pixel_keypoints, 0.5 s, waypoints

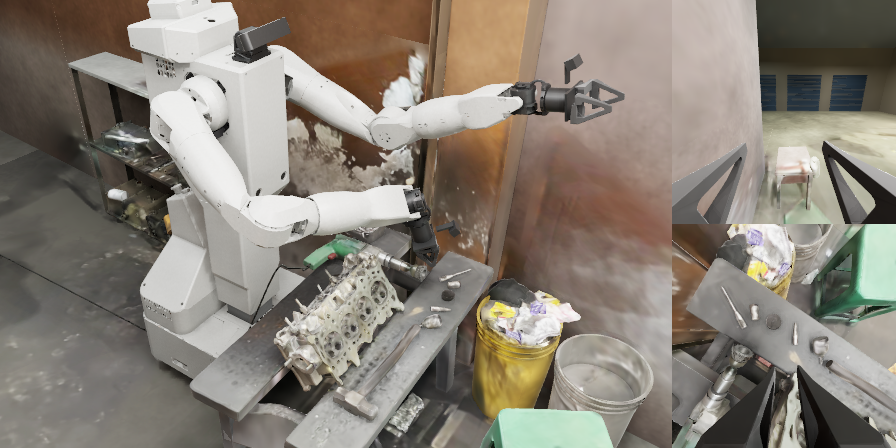R 274 106 1860, 34 78 53, 0 56 -83, 26. L 617 -271 1438, 78 16 -60, -60 45 -66, 89. Camera 1305, 0 -83 -56

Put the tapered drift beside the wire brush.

R583509499593549501595565497 L722316500
